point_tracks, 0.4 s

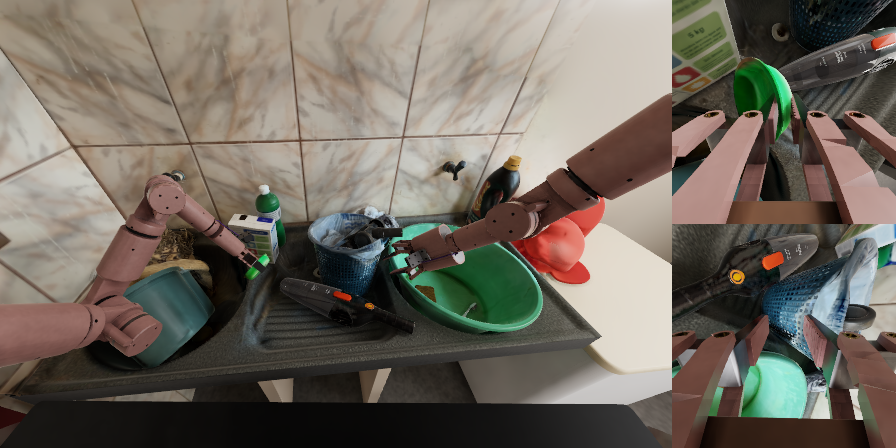R 152 112 631, -49 38 78, -45 -88 14, 37. L -236 131 701, 39 62 68, 70 27 -66, 12. Base. Camera 716, 0 -77 -63
0: (426.0, 252.5, 0.537)
1: (396.2, 274.1, 0.627)
2: (386.2, 255.2, 0.635)
10: (231.8, 244.6, 0.620)
11: (261.7, 268.6, 0.691)
12: (256.7, 264.5, 0.712)
base: (0.000, 0.000, 0.000)

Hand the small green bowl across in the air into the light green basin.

0: (408.6, 249.2, 0.542)
1: (380.0, 273.9, 0.623)
2: (367.3, 257.2, 0.624)
10: (238.6, 249.6, 0.601)
11: (269.1, 271.7, 0.676)
12: (268.3, 266.6, 0.691)
